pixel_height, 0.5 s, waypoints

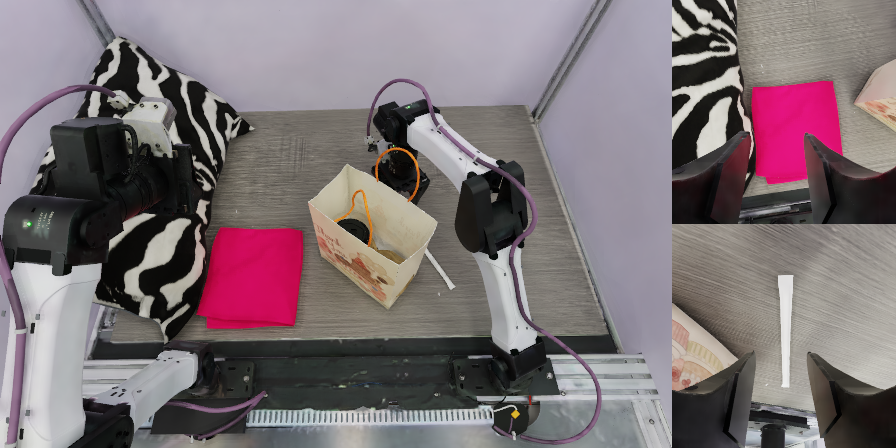R 147 775 499, 1 100 0, 88 0 48, 44. L -260 498 358, 11 60 79, 99 0 -14, 44. Camera 856, -2 87 50, 100 3 0

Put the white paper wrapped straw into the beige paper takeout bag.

R405202083501500501501 L184188356499500500501
